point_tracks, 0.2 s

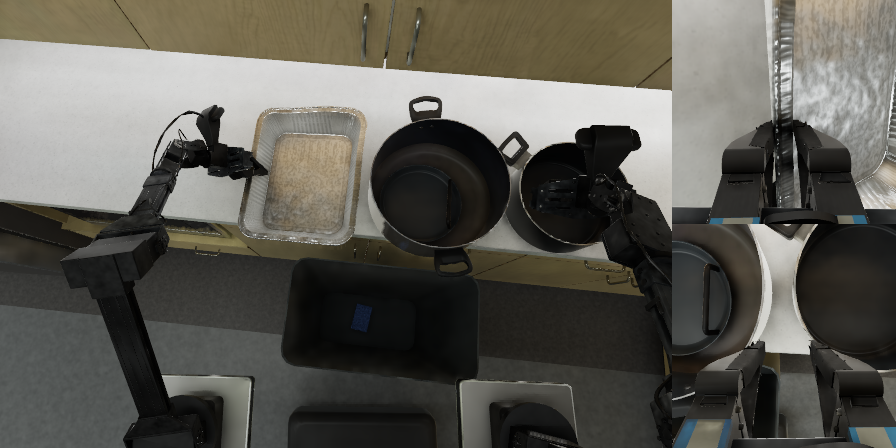R 404 -51 738, 3 -16 99, 100 4 -3, 35. L -182 -126 956, 69 5 72, 73 -5 -69, 13. Camera 970, -3 -25 -97
0: (589.9, 203.3, 0.619)
1: (536.6, 196.1, 0.739)
2: (566.2, 197.3, 0.737)
10: (216.2, 164.0, 0.869)
11: (265.2, 171.1, 0.945)
12: (257.1, 173.1, 0.968)

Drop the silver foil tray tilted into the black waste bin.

0: (589.9, 203.2, 0.619)
1: (536.7, 195.9, 0.739)
2: (566.1, 197.2, 0.737)
10: (214.5, 161.9, 0.859)
11: (263.8, 168.8, 0.936)
12: (256.2, 170.6, 0.957)
